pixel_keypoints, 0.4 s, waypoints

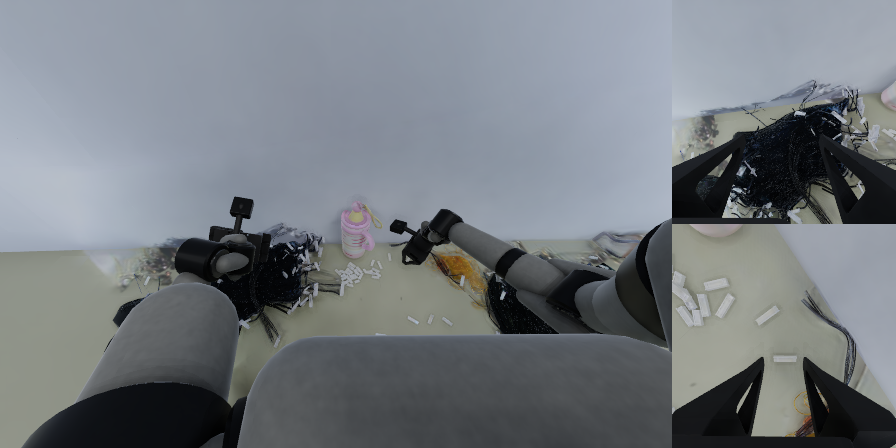R 245 112 796, -21 57 80, 60 -57 56, 47. L -235 43 618, -13 -7 99, 98 16 14, 89. Base. Camera 678, 0 -69 -72

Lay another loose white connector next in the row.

R589523513567561509576539515 L397537500 B500500500
